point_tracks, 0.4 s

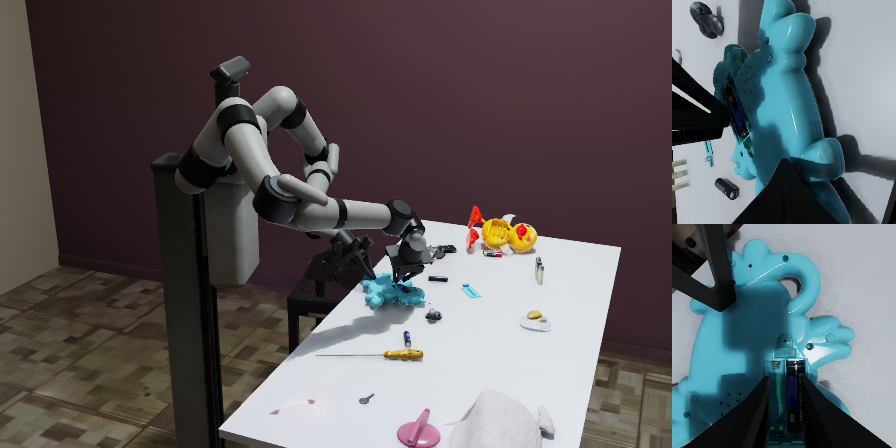R 155 131 1852, -20 69 70, 92 -11 37, 19. L 89 128 1896, 62 75 -22, -64 65 41, 0. Base. Camera 807, 0 -94 -34
0: (413.1, 245.2, 1.768)
1: (392.7, 279.3, 1.845)
2: (407.0, 277.0, 1.860)
10: (341.8, 239.3, 1.923)
11: (369.4, 278.3, 1.900)
12: (374.7, 273.2, 1.892)
base: (0.000, 0.000, 0.000)

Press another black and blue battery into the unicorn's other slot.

0: (414.0, 244.0, 1.695)
1: (391.3, 278.9, 1.774)
2: (414.4, 276.3, 1.790)
10: (341.6, 239.5, 1.924)
11: (368.7, 278.9, 1.903)
12: (374.1, 274.0, 1.895)
